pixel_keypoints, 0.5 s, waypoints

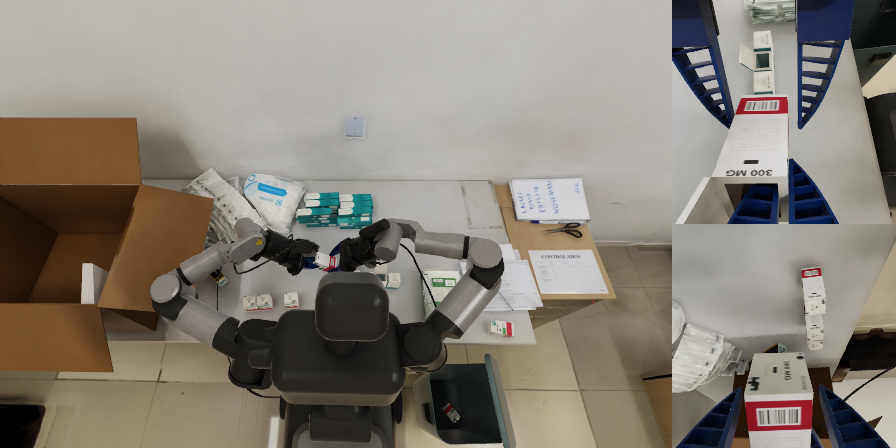R -21 138 1203, -60 35 72, -7 87 -48, 55. L -72 143 1185, 68 40 62, -7 88 -48, 6. Camera 1429, -1 -48 -88

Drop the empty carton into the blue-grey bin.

R514546510493548507491572512 L454543500479564502480558498
